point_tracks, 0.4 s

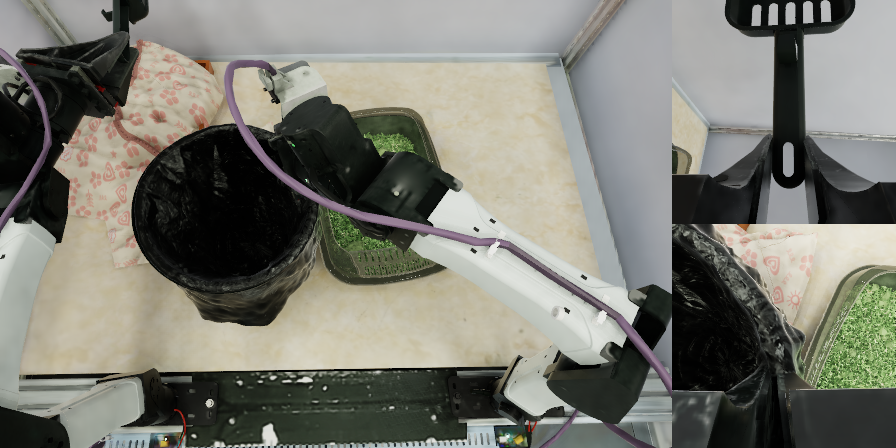R -63 -88 595, -48 -42 77, 85 -45 28, 5. L -281 -231 530, 24 -90 36, -3 -38 -92, 21. Camera 789, 1 -35 -94
0: (331.8, 193.4, 0.503)
1: (285.7, 167.0, 0.592)
2: (300.6, 160.1, 0.599)
10: (77.4, 121.0, 0.487)
11: (112.0, 33.6, 0.511)
12: (128.7, 58.6, 0.550)

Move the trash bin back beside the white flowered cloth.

0: (330.0, 195.8, 0.514)
1: (286.5, 170.0, 0.604)
2: (298.3, 164.4, 0.610)
10: (77.3, 120.9, 0.487)
11: (116.5, 40.4, 0.521)
12: (124.5, 52.4, 0.540)
